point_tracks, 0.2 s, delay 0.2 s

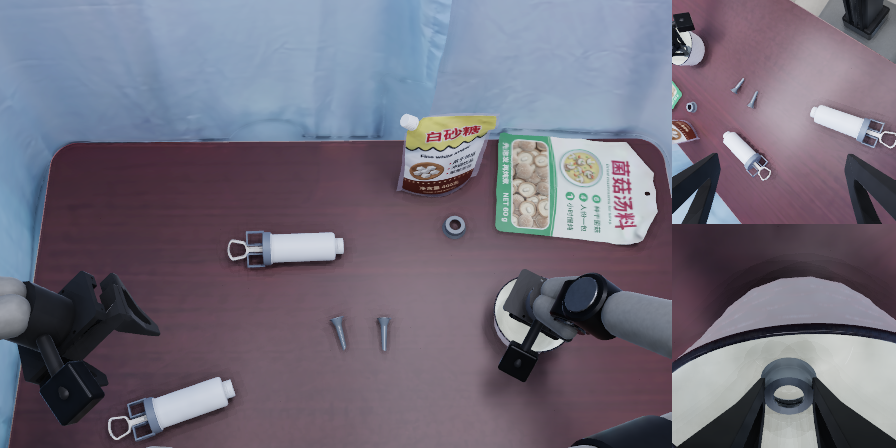R 302 131 1169, 12 21 97, -87 -45 20, 29. L -223 135 823, 55 41 72, -72 68 16, 78. Camera 1166, 0 -39 -92
0: (549.6, 302.5, 1.053)
1: (553.0, 319.6, 1.164)
2: (522.6, 304.1, 1.174)
10: (28.7, 314.8, 0.736)
11: (92.9, 382.5, 0.831)
12: (155.8, 322.0, 0.815)

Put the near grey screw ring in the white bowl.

0: (550.0, 301.4, 1.053)
1: (558.0, 320.5, 1.163)
2: (518.1, 300.0, 1.176)
10: (28.7, 314.8, 0.737)
11: (92.9, 382.7, 0.831)
12: (155.9, 322.0, 0.815)
